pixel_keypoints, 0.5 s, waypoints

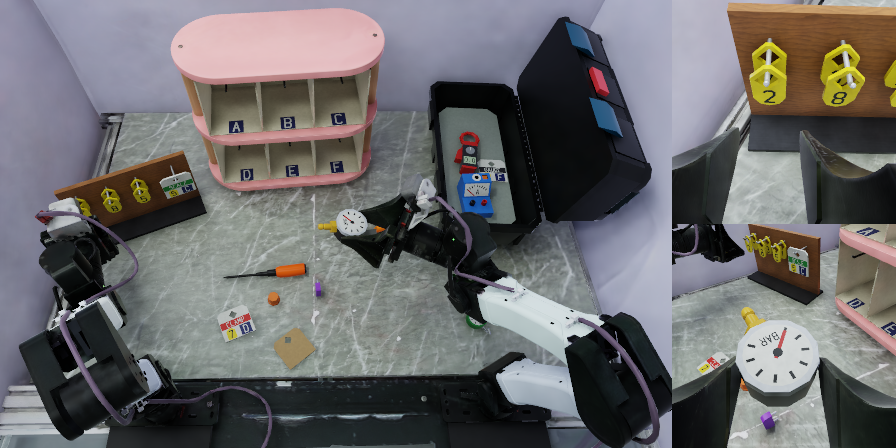R 30 3 846, -92 -38 12, 38 -72 58, 54. L -491 14 959, -41 -67 62, 91 -34 22, 42. Camera 961, 2 -52 -85

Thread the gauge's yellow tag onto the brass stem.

R582542500514513515521492486 L255564507265488506230506504
